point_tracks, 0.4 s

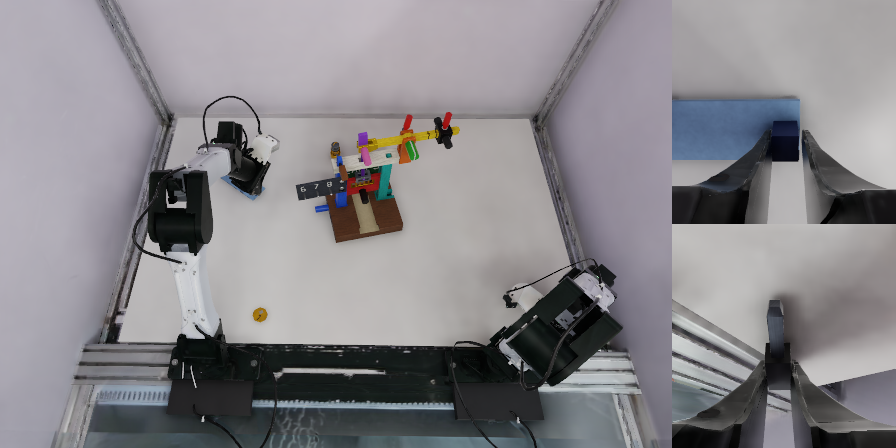R 512 265 962, 10 54 83, 57 -72 40, 16. L -222 -102 1168, 31 8 95, 79 53 -31, 18. Camera 990, -1 -49 -87
0: (580.1, 321.6, 0.862)
1: (557.0, 346.4, 0.955)
2: (562.6, 333.5, 0.969)
10: (232.5, 179.4, 1.055)
11: (261.0, 190.8, 1.162)
12: (251.0, 183.9, 1.174)

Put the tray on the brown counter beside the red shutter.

0: (584.8, 316.2, 0.839)
1: (560.2, 339.9, 0.935)
2: (563.9, 333.0, 0.943)
10: (230.9, 174.0, 1.022)
11: (257.9, 183.3, 1.133)
12: (252.4, 179.6, 1.139)
